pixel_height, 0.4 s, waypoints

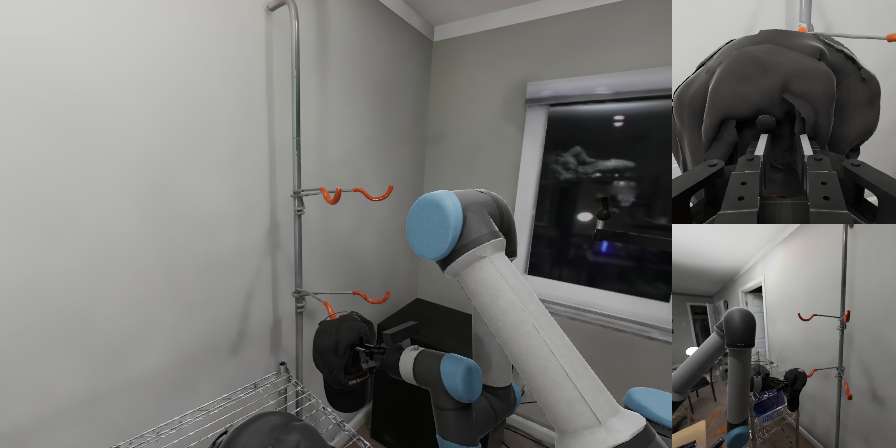R 82 471 758, -56 30 77, 81 0 59, 19. Camera 576, 0 18 98, 100 -1 0

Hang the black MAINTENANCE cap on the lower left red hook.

R365355091503500502481
